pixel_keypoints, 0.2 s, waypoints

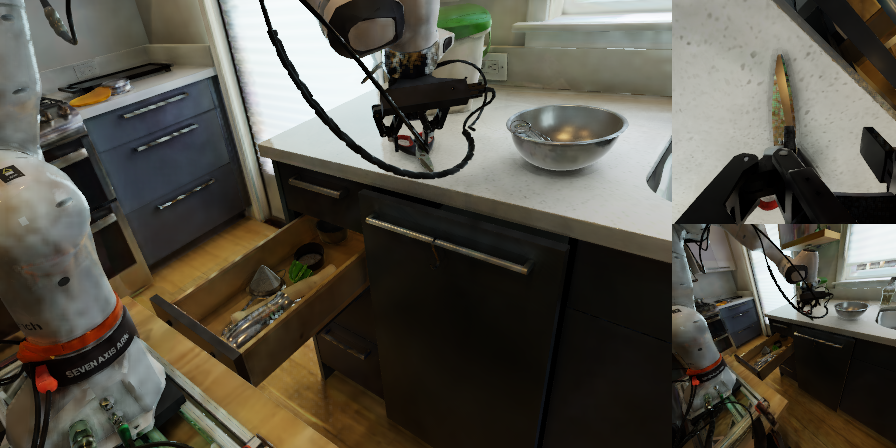R 145 -156 872, 13 63 76, -99 13 7, 53. Camera 399, -14 -85 -52

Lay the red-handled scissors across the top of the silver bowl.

R576297498596372501556379499
